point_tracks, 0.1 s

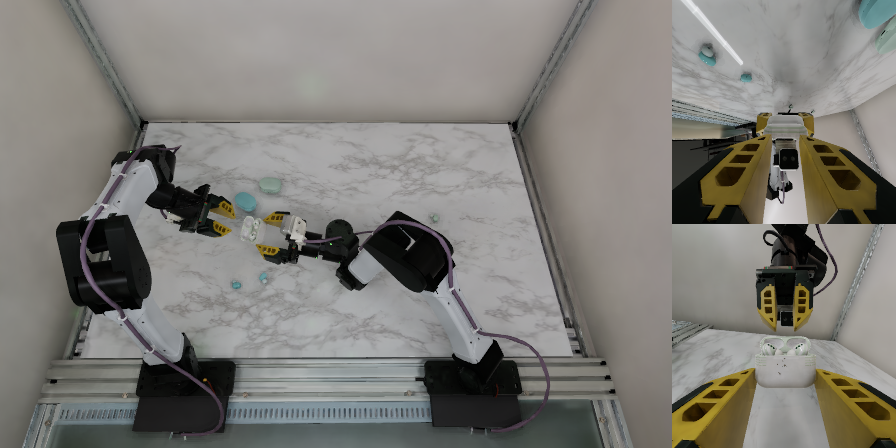R -167 23 958, -98 -21 2, 21 -93 31, 58. L -238 -2 933, 70 37 62, 21 -93 31, 27. Camera 956, 1 -50 -86
0: (314.1, 245.2, 0.956)
1: (258.6, 250.1, 0.946)
2: (267.6, 218.3, 0.970)
10: (180.1, 201.9, 0.859)
11: (232.8, 213.7, 0.941)
12: (226.7, 233.1, 0.926)

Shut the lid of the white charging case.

0: (314.7, 244.4, 0.956)
1: (259.7, 246.9, 0.947)
2: (267.5, 219.5, 0.968)
10: (183.5, 203.9, 0.869)
11: (235.3, 215.5, 0.950)
12: (229.5, 234.4, 0.936)
